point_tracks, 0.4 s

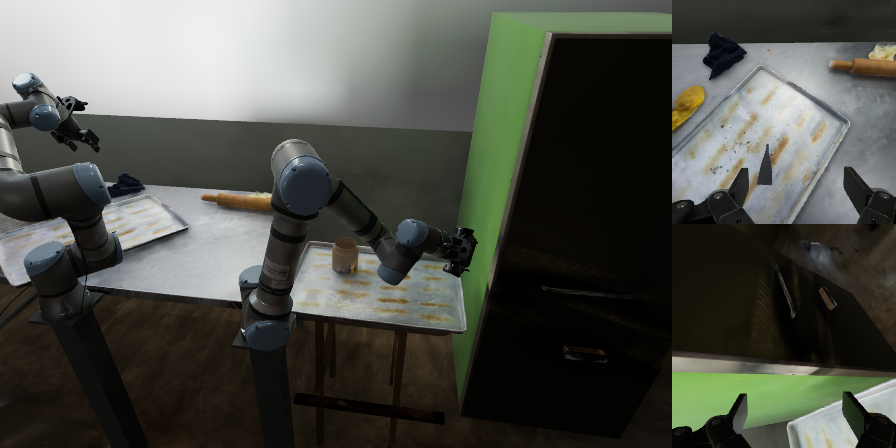R 423 101 1252, 74 26 62, -31 95 -3, 88. L -919 -273 1483, 7 50 86, 99 7 -12, 88. Camera 965, 0 -86 -52
0: (450.0, 247.9, 1.177)
1: (476.7, 240.0, 1.254)
2: (466.4, 272.8, 1.250)
10: (66.5, 127.2, 1.380)
11: (100.8, 151.1, 1.476)
12: (74.1, 149.5, 1.489)

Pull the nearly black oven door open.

0: (486.4, 253.8, 1.218)
1: (511.8, 243.6, 1.288)
2: (502.1, 275.6, 1.291)
